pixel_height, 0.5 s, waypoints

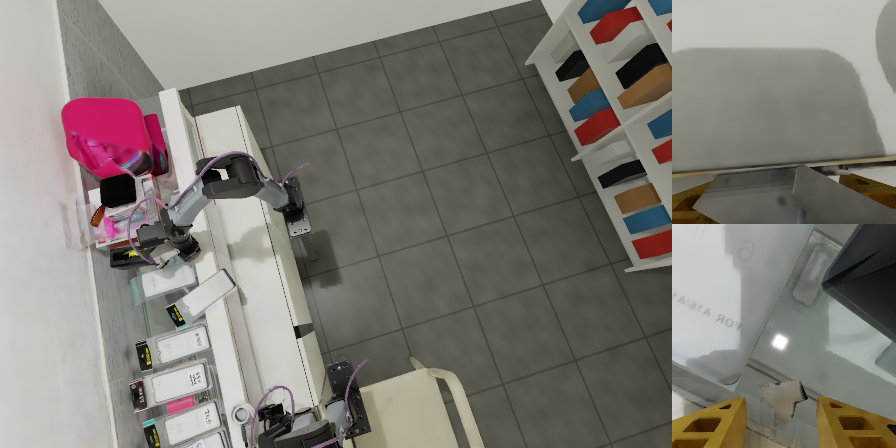R -481 1198 209, -20 96 -21, -71 0 71, 32. L -231 1260 -310, -69 71 -13, -22 -3 98, 44. Camera 1418, 0 97 24, 100 0 0

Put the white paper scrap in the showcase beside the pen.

R185252222499500501499 L260426162497496499496
